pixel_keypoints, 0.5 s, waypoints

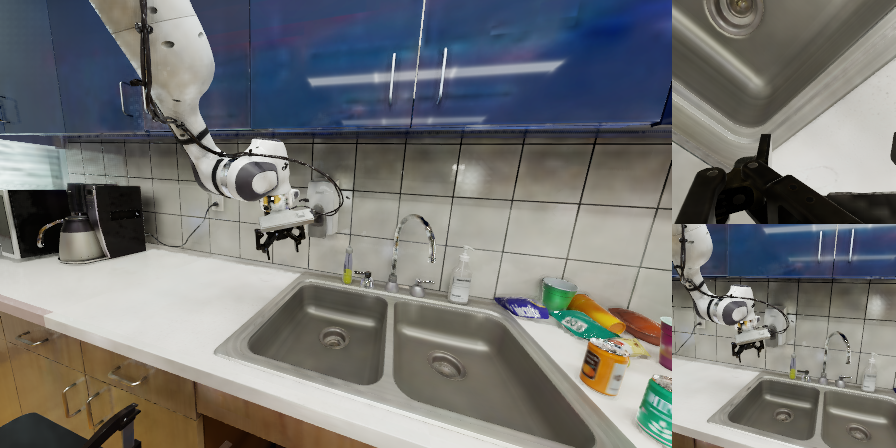R -169 98 679, -1 88 48, -90 20 -39, 86. Camera 598, 6 -98 -17

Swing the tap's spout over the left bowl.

R491490432508537431478538490
